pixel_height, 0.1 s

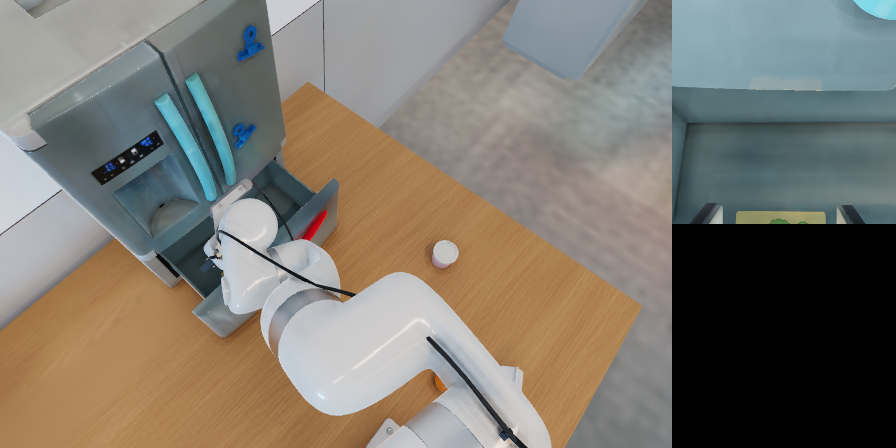R -201 795 340, -32 91 28, 68 1 73, 58. Camera 952, 1 90 44, 100 -1 0

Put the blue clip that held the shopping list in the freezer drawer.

R227238208513499513499
